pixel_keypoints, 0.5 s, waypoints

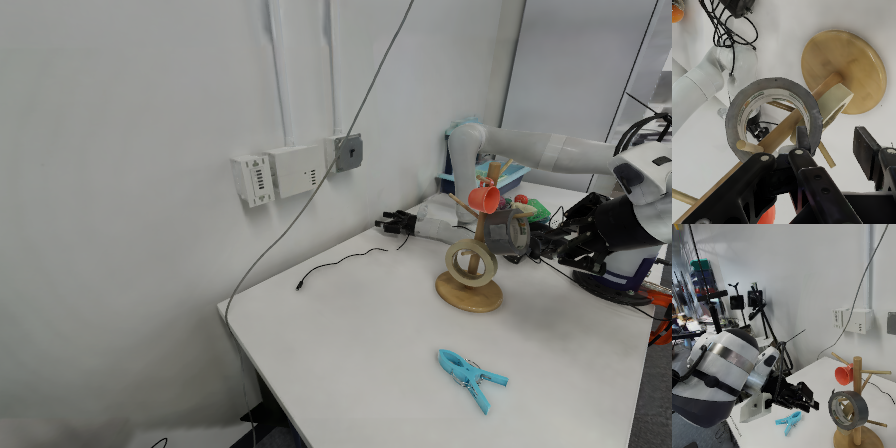R 397 37 500, -7 30 95, -38 87 -31, 37. Camera 513, -5 -89 -45

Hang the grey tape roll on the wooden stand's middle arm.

R791500488722510489718549494
